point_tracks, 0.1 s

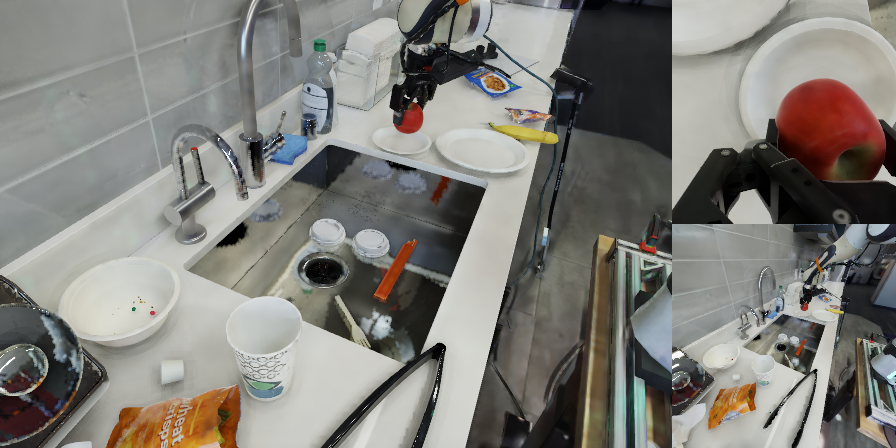R 176 -259 1093, -13 74 66, -74 38 -56, 71. Camera 695, 6 -79 -61
0: (419.8, 72.1, 1.013)
1: (419.2, 114.7, 1.118)
2: (395.4, 123.7, 1.067)

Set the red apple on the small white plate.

0: (417.6, 77.3, 1.016)
1: (411.7, 120.8, 1.111)
2: (398.3, 125.8, 1.084)
